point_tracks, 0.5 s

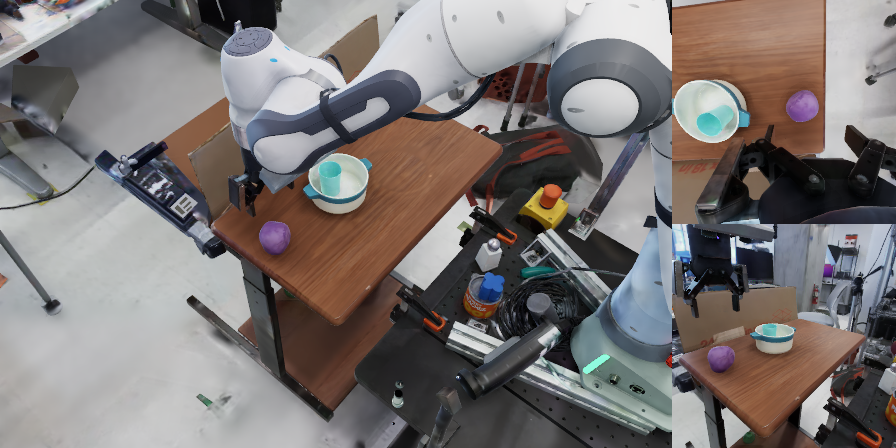R -119 -43 1073, 0 60 80, -71 56 -43, 88. Camera 966, 1 -61 -80
0: (264.6, 154.5, 0.977)
1: (292.6, 184.5, 1.096)
2: (247.8, 216.6, 1.050)

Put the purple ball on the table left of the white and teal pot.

done
